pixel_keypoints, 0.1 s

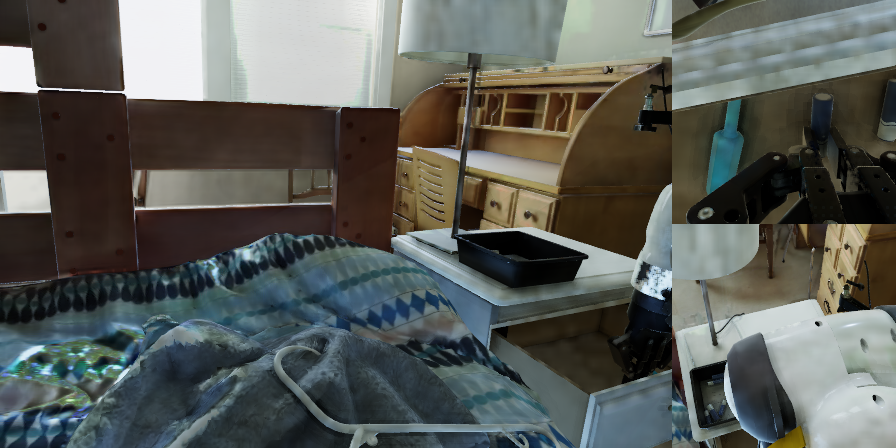R 504 267 774, -7 95 30, -97 0 -22, 13. Camera 359, 4 -97 -25

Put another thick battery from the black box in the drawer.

R812649506798741505788742509
